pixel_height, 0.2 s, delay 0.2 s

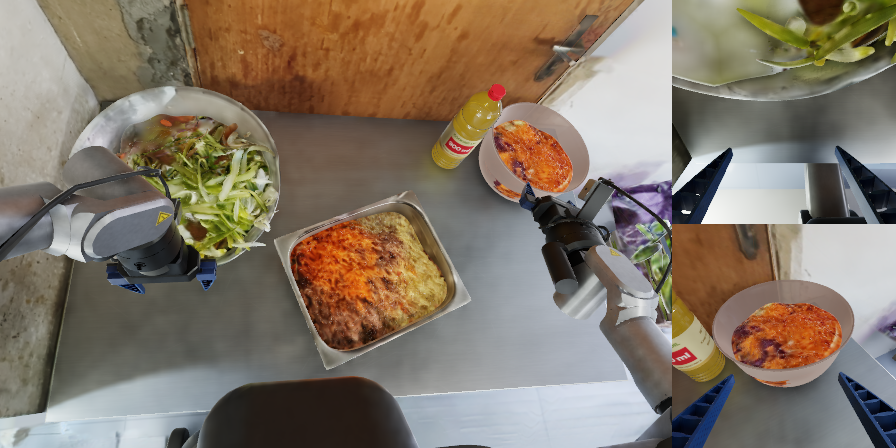R 594 716 378, 25 49 83, 94 7 -33, 101. L -172 736 150, 2 99 -16, 100 -1 9, 101. Camera 886, 15 92 36, 99 -16 0

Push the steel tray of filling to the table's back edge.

R544186215498507507499 L174288151500500500500
